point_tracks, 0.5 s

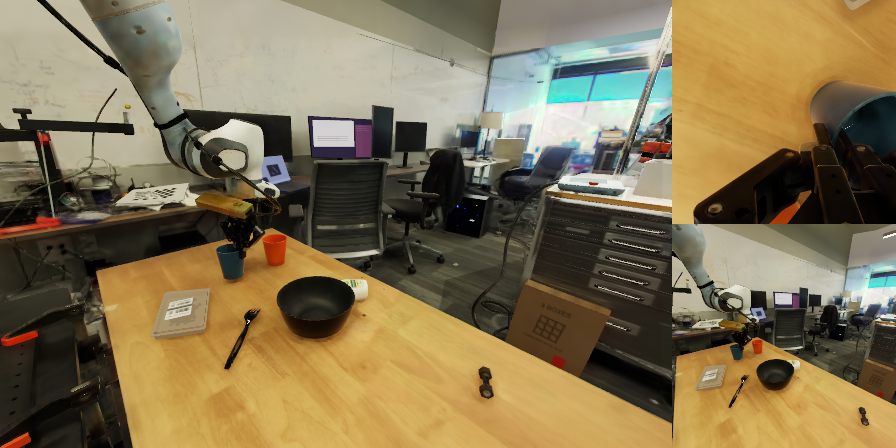R -263 81 764, -15 93 33, -93 -24 26, 4. Camera 407, 1 -95 -32
0: (242.9, 212.5, 0.724)
1: (244.9, 254.5, 0.761)
2: (237.8, 252.2, 0.767)

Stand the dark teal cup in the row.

0: (247.2, 215.5, 0.739)
1: (248.6, 255.9, 0.779)
2: (242.5, 253.9, 0.784)
